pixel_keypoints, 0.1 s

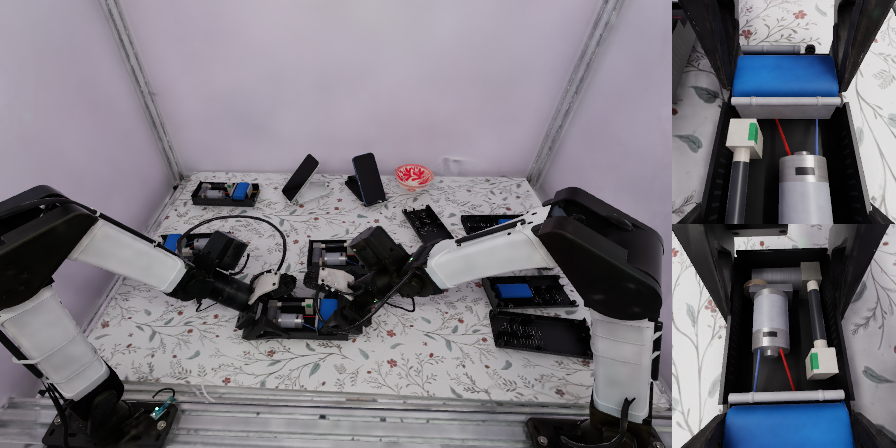R -16 181 700, -70 49 51, 6 -67 74, 73. L -104 192 714, 80 47 38, -4 67 -74, 84. Camera 643, -1 -74 -67

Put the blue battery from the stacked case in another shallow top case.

R539580465492643476494595461 L395615505441682515447626505
